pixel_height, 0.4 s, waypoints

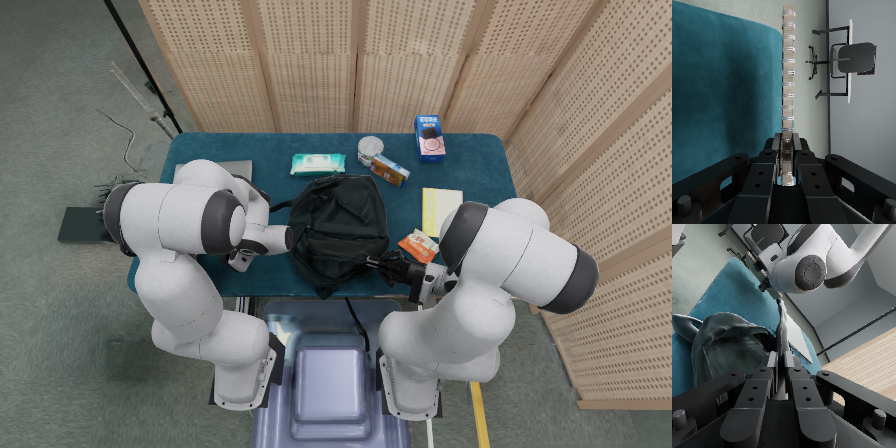R 106 987 385, -93 15 35, 10 -78 61, 6. L -443 1039 460, -92 38 9, -37 -92 11, 8. Camera 1134, -1 89 46, 100 1 0

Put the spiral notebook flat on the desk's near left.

R372274080529493474494 L205252039494497479518
